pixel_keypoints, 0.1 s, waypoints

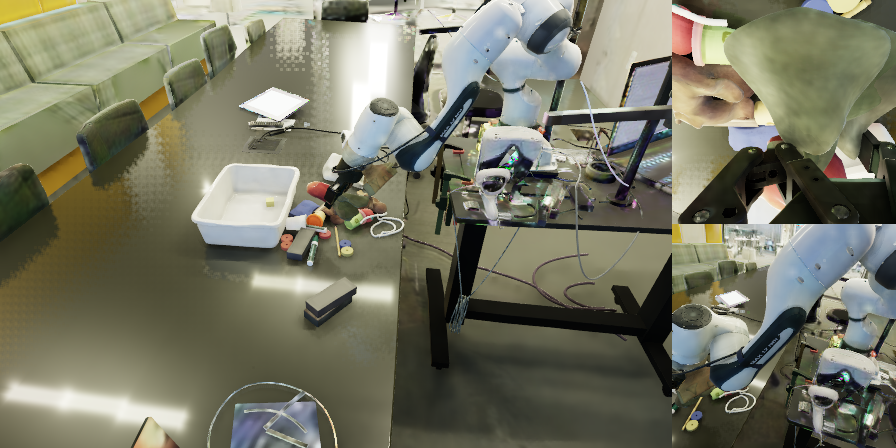R -8 -67 1288, -36 61 71, -53 49 -69, 51. Camera 833, 0 -82 -58

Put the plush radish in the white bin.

R479390564468432543464440562
